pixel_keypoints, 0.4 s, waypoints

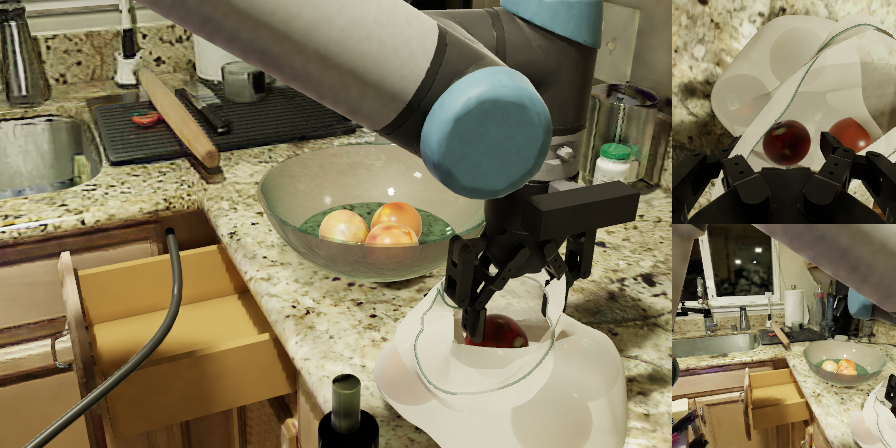R 165 89 725, 0 89 46, -93 17 -33, 75. Camera 488, 0 -89 -46

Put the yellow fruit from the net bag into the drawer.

R755418324787609342675647334
